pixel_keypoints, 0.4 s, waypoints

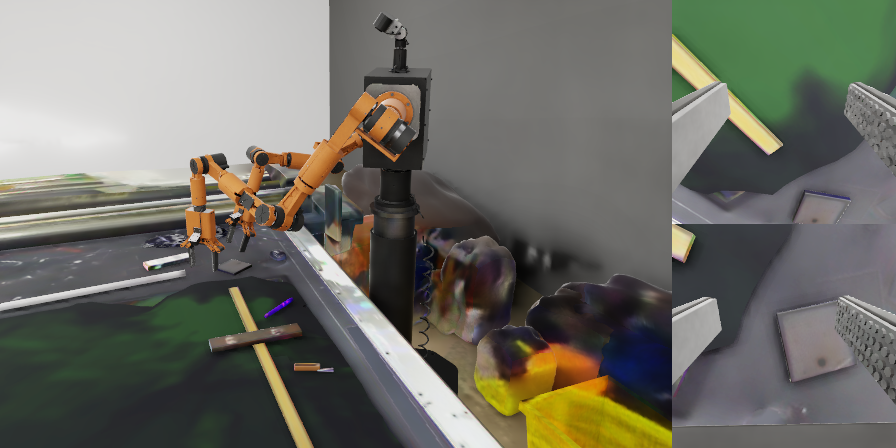R -353 80 2069, -31 93 20, -69 -37 62, 71. L -408 136 1834, -1 94 35, -94 -12 32, 72. Base. Camera 899, 0 -94 -34

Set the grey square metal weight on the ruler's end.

R408489508403544501396528517 L367512500356562501383569499 B500500500
